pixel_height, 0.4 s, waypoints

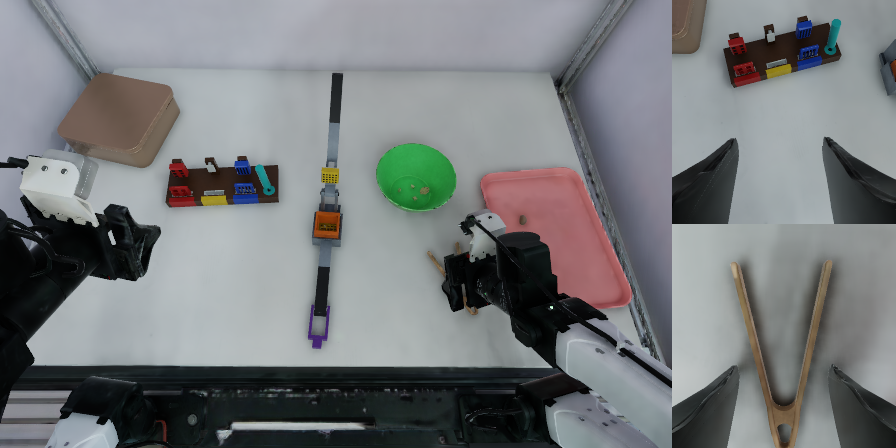R 247 693 233, -21 75 63, 95 -1 32, 60. L -266 466 229, 18 42 89, 98 0 -20, 61. Camera 715, 1 90 44, 100 -2 0

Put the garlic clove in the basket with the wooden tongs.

R460276018501501500501 L129224249501501500501
